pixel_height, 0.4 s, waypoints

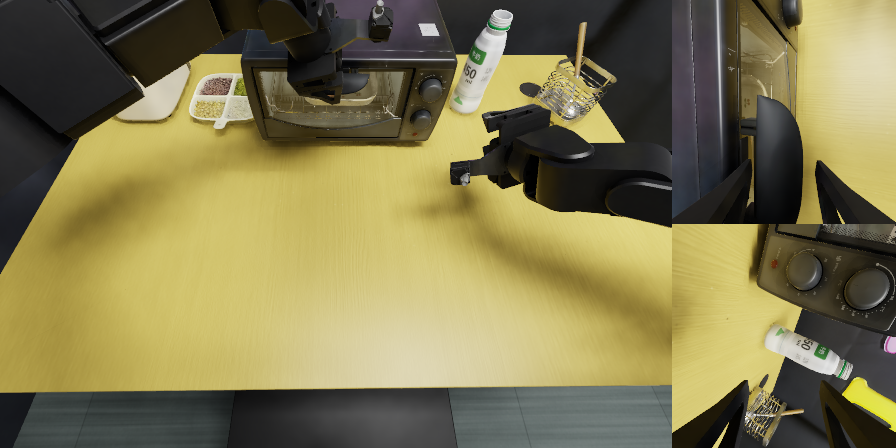R 255 347 374, -10 43 89, -31 -87 39, 54. L -1 296 425, 33 88 33, 0 35 -94, 49. Base. Camera 470, 1 87 50, 100 -1 0

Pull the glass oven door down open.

R499122156468501506484 L334110158529497499501 B500500499
